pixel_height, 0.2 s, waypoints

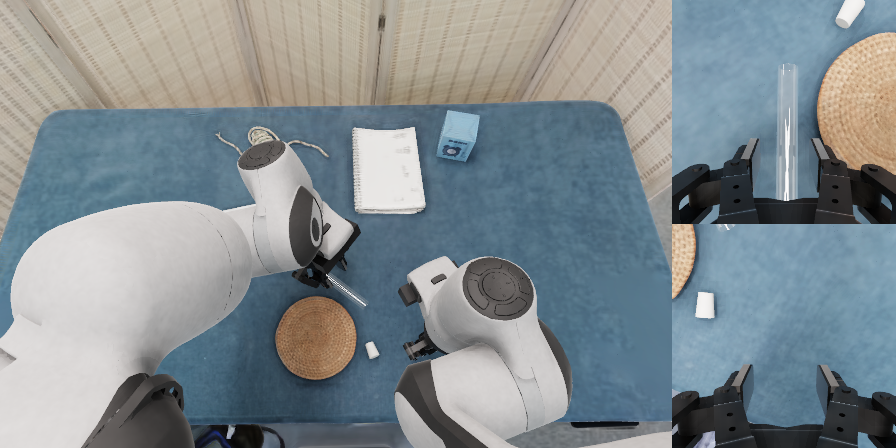R 158 757 115, 0 100 -1, 90 0 44, 46. L -14 811 254, 28 93 -22, -61 0 -79, 36. Camera 871, -1 92 40, 100 1 0

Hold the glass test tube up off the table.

L335276040501501500500
